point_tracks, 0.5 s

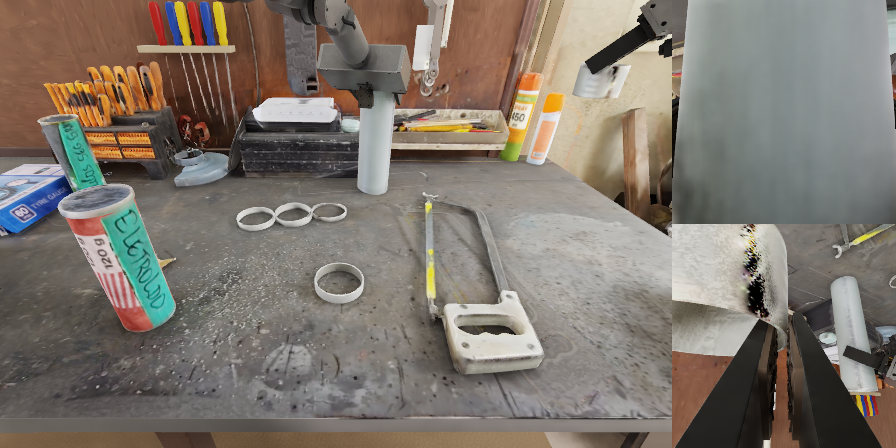R 427 -263 519, -44 30 85, -79 33 -52, 4. L 91 -275 682, 33 1 94, -92 -20 33, 78. Base. Head 0 32. Camera 342, 0 -85 -53
0: (703.8, -5.1, 0.417)
1: (602.1, 61.6, 0.525)
2: (596.8, 62.6, 0.513)
10: (365.0, 69.0, 0.569)
11: (357.1, 93.7, 0.698)
12: (401.6, 96.9, 0.666)
base: (0.000, 0.000, 0.000)
head: (0.000, 0.550)

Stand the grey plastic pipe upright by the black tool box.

0: (704.1, -5.1, 0.417)
1: (601.8, 61.6, 0.524)
2: (597.4, 62.5, 0.514)
10: (362.7, 62.4, 0.548)
11: (355.0, 88.9, 0.677)
12: (400.8, 92.1, 0.645)
head: (0.000, 0.548)
